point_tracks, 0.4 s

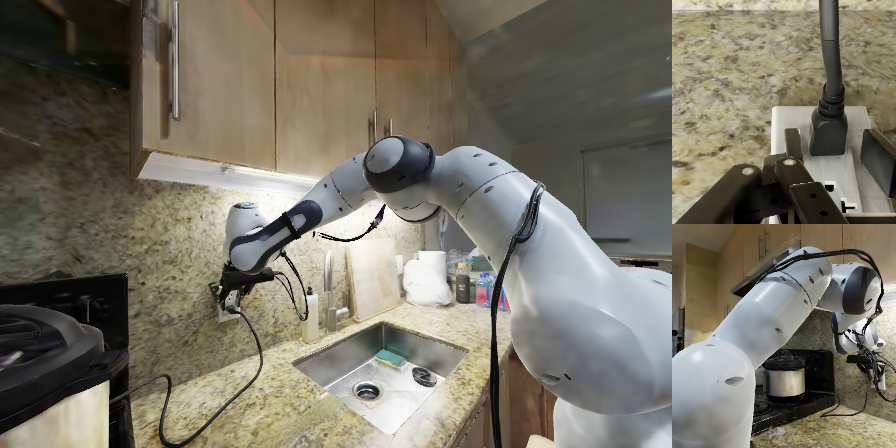R -337 257 763, -28 90 34, -74 3 -67, 36. Camera 441, -1 -100 2
0: (235.6, 273.3, 0.722)
1: (239.6, 302.1, 0.782)
2: (221.3, 306.6, 0.744)

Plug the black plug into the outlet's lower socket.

0: (238.4, 256.8, 0.700)
1: (242.3, 287.8, 0.760)
2: (223.8, 291.7, 0.722)
